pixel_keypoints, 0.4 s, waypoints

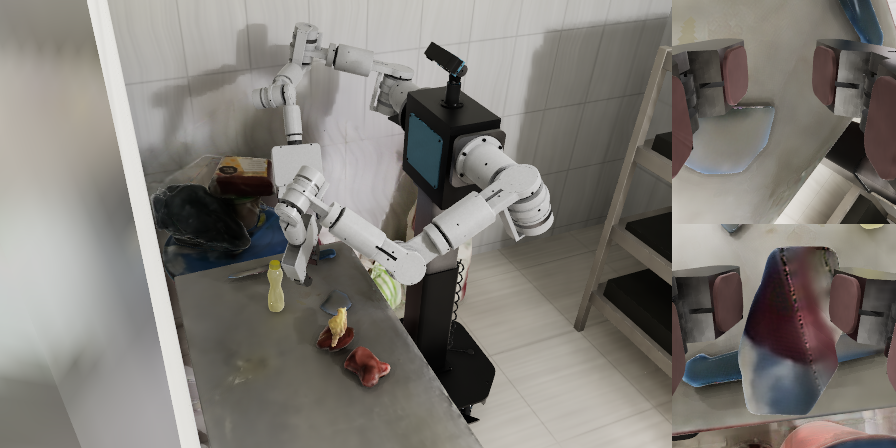R -102 30 1888, 9 100 3, -98 10 -16, 57. L -79 141 1788, 7 38 92, 32 -88 34, 53. Camera 1232, 0 -83 -56

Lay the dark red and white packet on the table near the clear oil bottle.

R465458500479512500457516500 L473529506471515505471547516
